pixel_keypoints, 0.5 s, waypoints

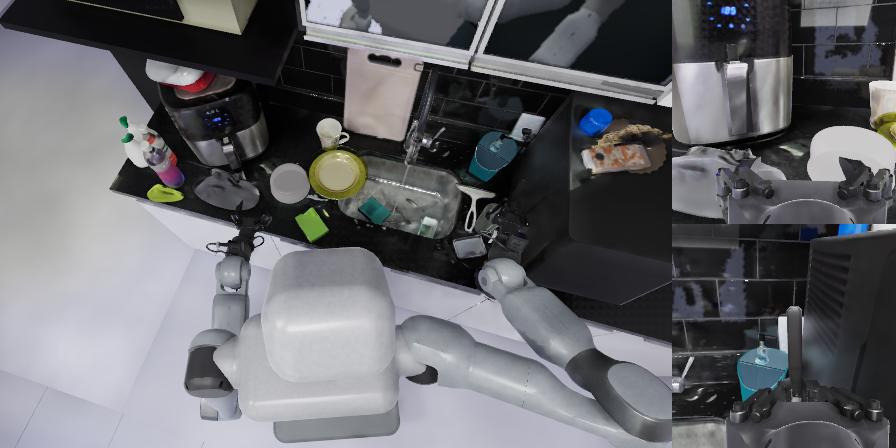R 520 -73 1080, 38 -68 63, 92 32 -21, 14. L -278 -74 1272, 7 -78 62, 100 5 -5, 89. Camera 1248, -2 -38 -92

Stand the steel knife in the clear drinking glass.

R667509557668468551674472555
